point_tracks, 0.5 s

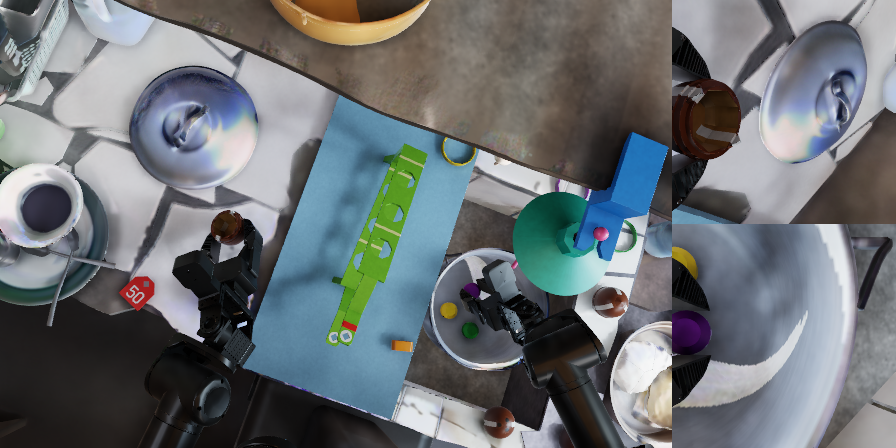R 302 146 1363, -30 -20 93, 85 -49 17, 36. L -188 11 1128, -6 -71 70, 92 -32 -24, 60. Camera 1380, 12 -13 -98
0: (503.7, 308.2, 1.251)
1: (463.0, 296.8, 1.358)
2: (483.6, 284.0, 1.367)
10: (228.9, 281.5, 1.044)
11: (252.0, 223.2, 1.118)
12: (213.6, 237.2, 1.138)

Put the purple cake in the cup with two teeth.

0: (551.2, 317.3, 1.131)
1: (492.4, 303.6, 1.219)
2: (509.9, 286.7, 1.236)
10: (229.0, 281.5, 1.044)
11: (242.0, 227.0, 1.124)
12: (223.5, 233.8, 1.133)
